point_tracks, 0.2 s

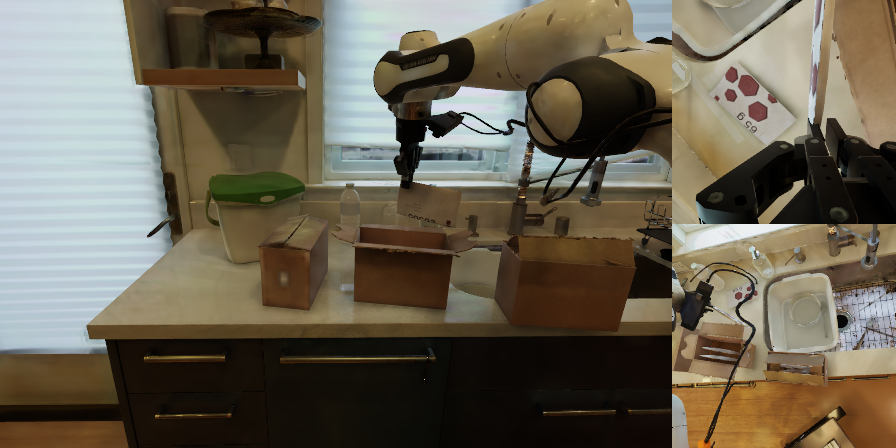R 184 -107 944, 3 88 47, -54 41 -74, 11. Camera 434, 0 -95 -30
0: (410.3, 136.8, 0.887)
1: (409.4, 180.9, 0.956)
2: (404.6, 184.9, 0.933)

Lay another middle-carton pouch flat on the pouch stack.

0: (410.0, 143.6, 0.916)
1: (403.0, 183.3, 0.995)
2: (403.7, 187.0, 0.979)
